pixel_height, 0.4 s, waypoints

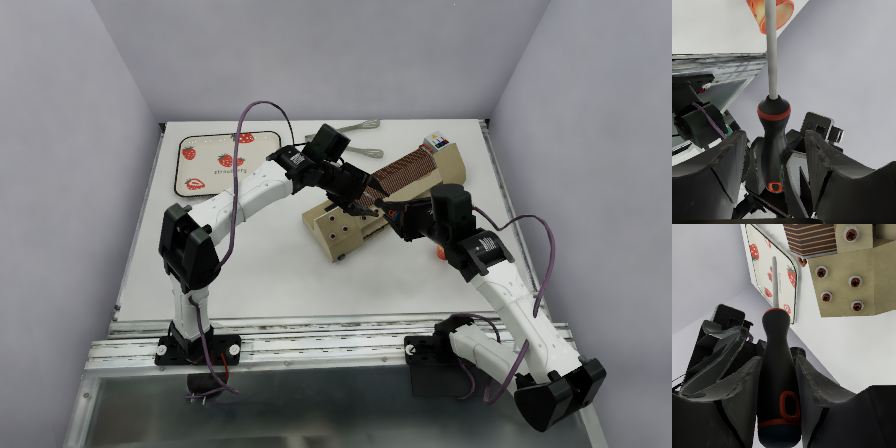R 142 704 448, -35 59 73, 6 79 -61, 26. L 116 710 472, 73 68 9, 45 -58 68, 42. Camera 958, 2 86 50, 100 -3 0

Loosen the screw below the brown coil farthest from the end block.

R396231220483468482474 L368192281539525494509
